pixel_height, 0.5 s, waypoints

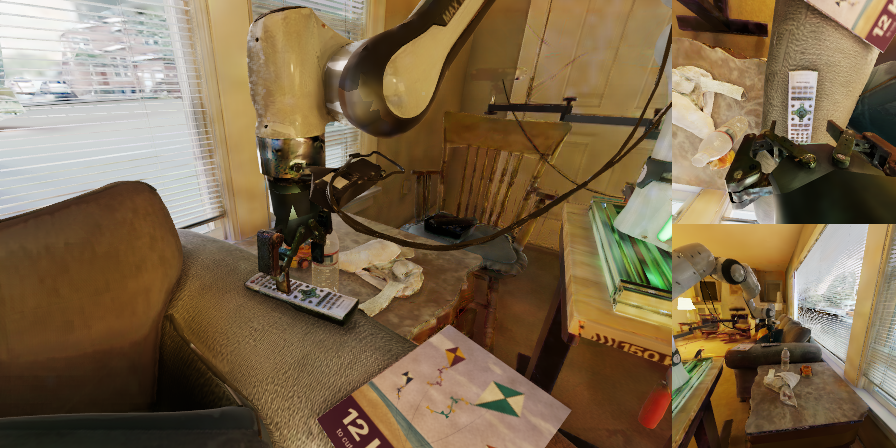R -51 267 404, 3 100 1, -49 2 -87, 88. Camera 458, 0 40 92, 100 -1 0

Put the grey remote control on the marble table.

R296302145498500503460
